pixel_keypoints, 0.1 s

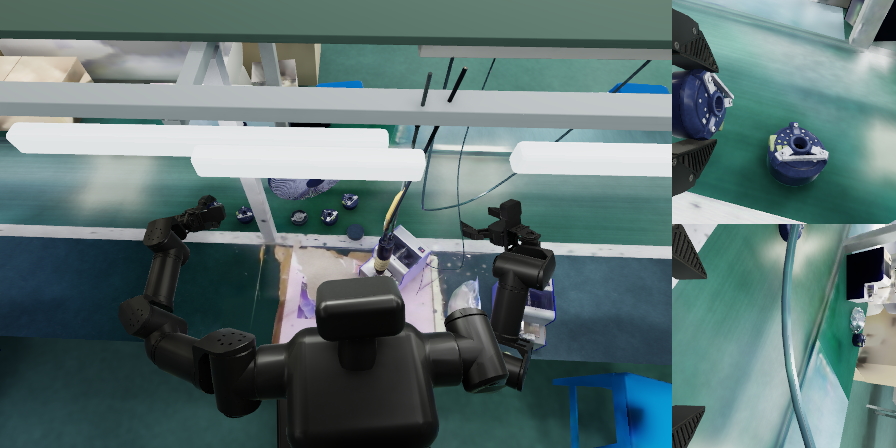R 453 -27 1230, -35 -35 87, 90 -40 20, 108. L -447 -54 1362, 7 -26 96, 21 95 24, 63. Camera 1204, -1 -51 -86

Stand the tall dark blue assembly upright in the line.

L367493505384491502376466503
